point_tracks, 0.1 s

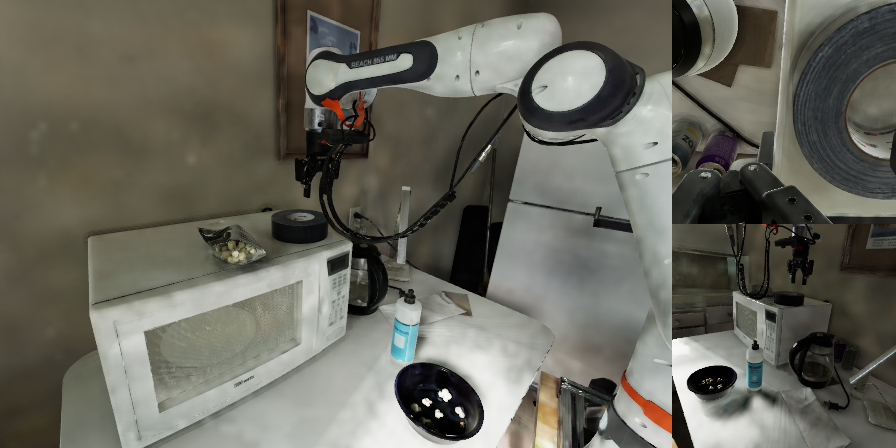R -52 -83 773, -8 93 35, -72 19 -67, 69. Camera 573, 5 -95 -30
0: (319.7, 149.7, 0.731)
1: (328.8, 192.3, 0.802)
2: (304.5, 195.9, 0.743)

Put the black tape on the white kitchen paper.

0: (318.9, 168.7, 0.748)
1: (327.4, 208.8, 0.819)
2: (303.6, 213.4, 0.760)
